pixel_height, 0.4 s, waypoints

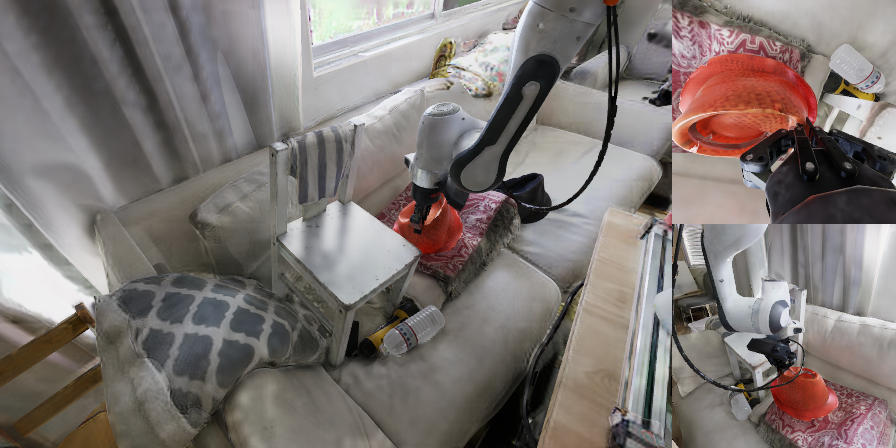R 193 647 652, -3 100 -1, -50 -2 -87, 9. Camera 900, -4 69 73, 100 6 0

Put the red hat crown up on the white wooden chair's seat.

R427198366494499500499
